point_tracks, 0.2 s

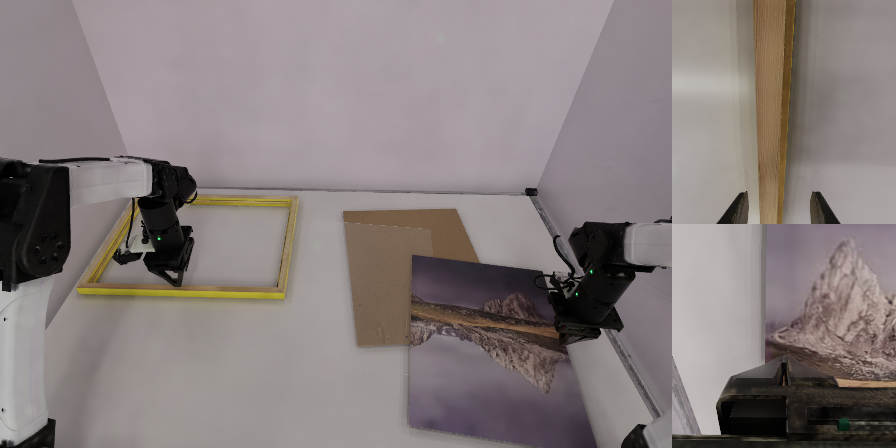R 420 210 750, -1 74 67, -100 -8 6, 0. L -325 104 844, -3 77 64, -2 -64 77, 39. Camera 688, 1 -76 -65
0: (593.6, 297.7, 0.670)
1: (570.8, 339.0, 0.749)
2: (559.5, 338.0, 0.751)
10: (164.6, 230.4, 0.768)
11: (182.6, 264.3, 0.867)
12: (174.5, 285.3, 0.822)

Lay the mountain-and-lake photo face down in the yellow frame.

0: (593.6, 297.6, 0.670)
1: (570.8, 338.9, 0.749)
2: (559.6, 337.8, 0.751)
10: (159.6, 224.2, 0.746)
11: (179.1, 259.1, 0.846)
12: (170.3, 281.1, 0.800)
